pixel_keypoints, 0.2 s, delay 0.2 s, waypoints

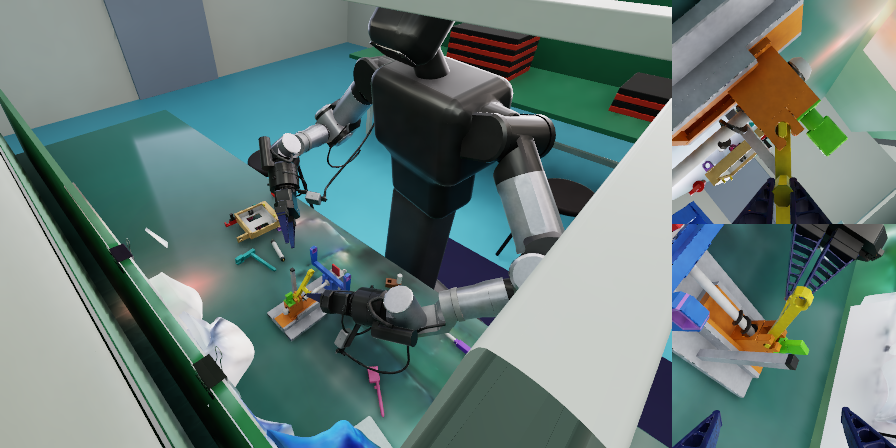R -128 52 1013, 21 94 -27, -10 -25 -96, 69. L -66 190 954, -81 3 59, -59 -16 -79, 11. Camera 871, 0 -76 -65

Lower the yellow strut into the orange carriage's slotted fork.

R448469500458533504451521496 L516614514474606509479608500
